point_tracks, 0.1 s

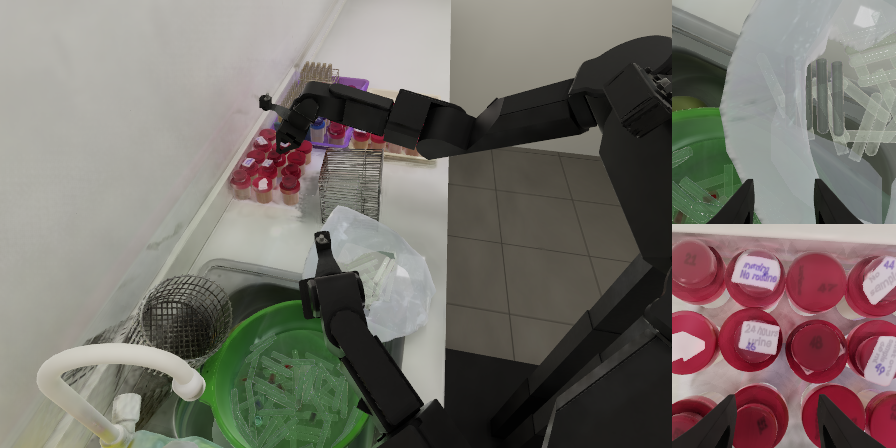R -142 -211 1054, -51 51 69, 17 -72 67, 44. L -16 132 742, -10 17 98, 98 -15 13, 31. Camera 749, 0 -69 -73
0: (303.2, 113.1, 0.971)
1: (279.4, 152.1, 1.032)
2: (285.7, 138.0, 1.075)
10: (333.7, 294.6, 0.625)
11: (340.7, 292.2, 0.745)
12: (314.1, 296.9, 0.739)

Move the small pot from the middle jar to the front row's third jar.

0: (303.6, 110.4, 0.997)
1: (277.8, 147.0, 1.056)
2: (284.4, 133.6, 1.099)
10: (356.2, 271.8, 0.650)
11: (358.7, 269.2, 0.772)
12: (333.3, 273.4, 0.766)
